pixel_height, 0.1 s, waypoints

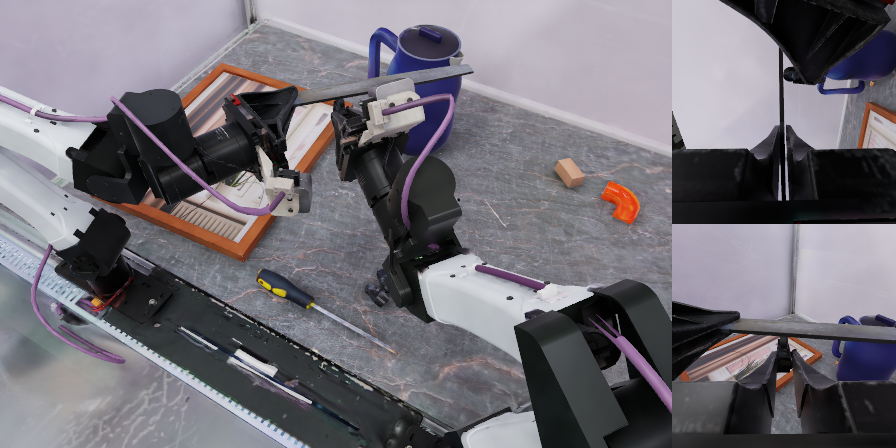R 10 432 521, -36 -29 89, 93 -2 38, 16. L -55 411 525, 83 -2 56, 2 100 1, 5. Camera 716, 0 78 62, 100 0 0

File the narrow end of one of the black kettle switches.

R349115282497493506484 L294102302500501501495
